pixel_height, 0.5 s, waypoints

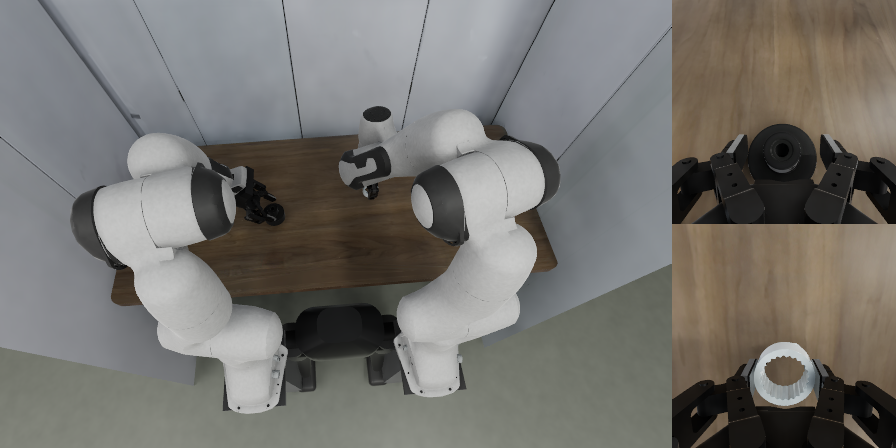R 97 979 649, 2 100 -1, 8 -1 -100, 47. L -221 982 579, 65 76 5, 7 0 -100, 65. Camera 1039, -1 88 47, 100 2 0

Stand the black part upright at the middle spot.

R370189060500500500460 L272209053500500501501
